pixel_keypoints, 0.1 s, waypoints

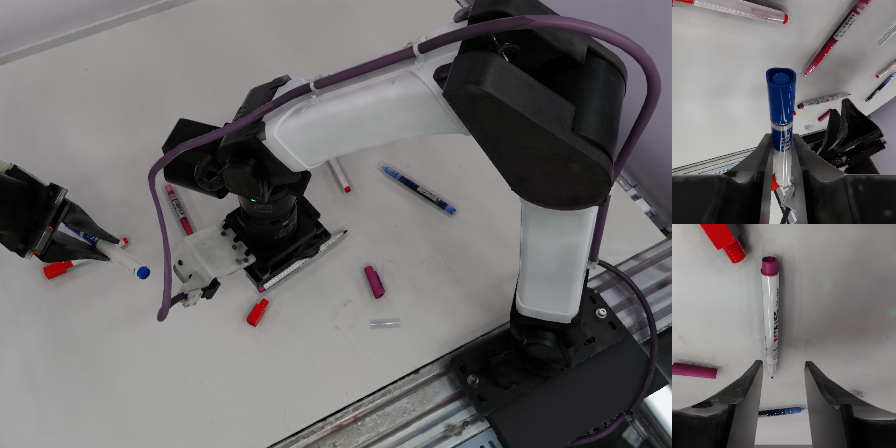R -46 21 772, -3 47 88, -64 -69 34, 34. L -267 21 710, 45 28 85, 47 -88 4, 14. Camera 718, 0 -50 -86

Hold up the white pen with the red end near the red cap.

R466450503485553498461511501 L162427538242477543237501537
